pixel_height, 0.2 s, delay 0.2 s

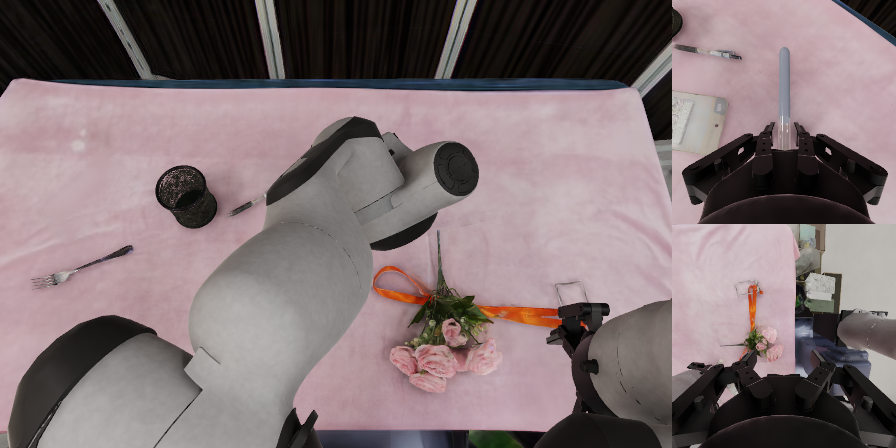R 237 542 25, 2 100 -2, -4 -2 -100, 85. L 54 819 372, -27 92 29, 75 0 66, 29. Camera 846, -2 93 37, 100 2 0

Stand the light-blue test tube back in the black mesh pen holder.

L372199027500500500556
